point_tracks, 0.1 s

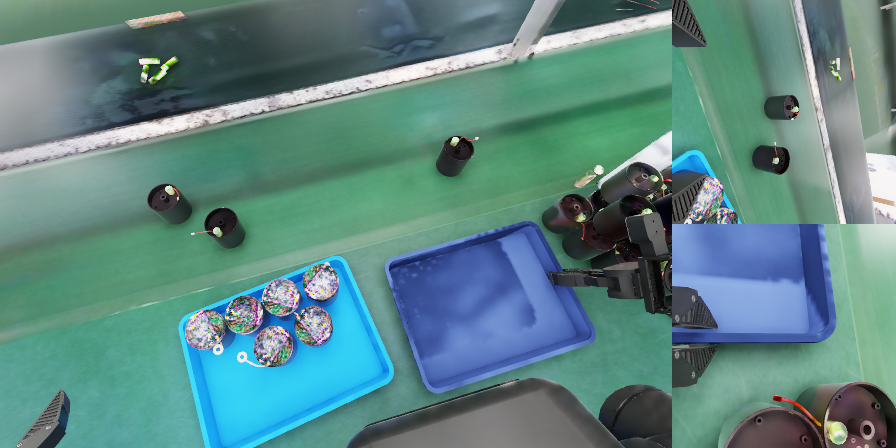R 509 120 776, -32 10 94, 93 -15 33, 15. L -422 219 475, 7 -51 85, 100 9 -2, 108. Camera 792, 0 -39 -92
0: (615.8, 279.3, 0.663)
1: (552.7, 278.1, 0.770)
2: (563.7, 274.9, 0.782)
10: (-55.4, 479.3, 0.372)
11: (79.5, 384.7, 0.473)
12: (-9.6, 375.4, 0.476)

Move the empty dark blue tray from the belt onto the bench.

0: (614.4, 281.0, 0.669)
1: (554.3, 279.3, 0.778)
2: (560.5, 277.5, 0.785)
